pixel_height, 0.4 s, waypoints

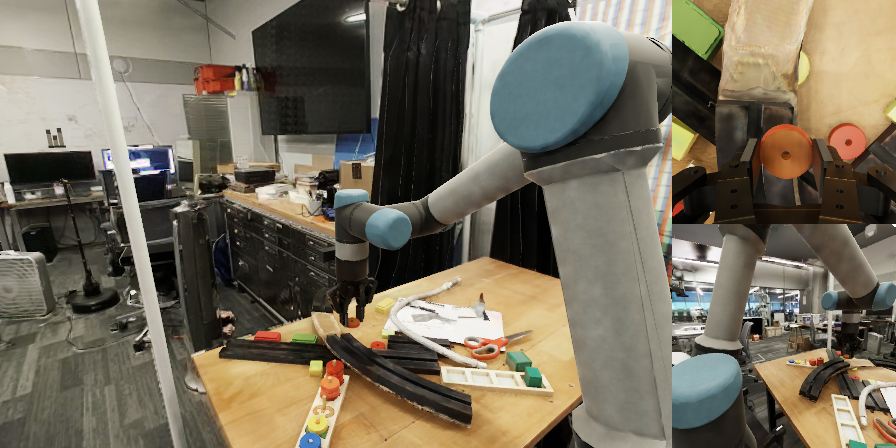R 30 425 752, 0 100 0, 86 0 51, 33. Camera 524, -1 25 97, 100 2 0

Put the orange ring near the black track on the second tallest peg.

R334347096500566500467
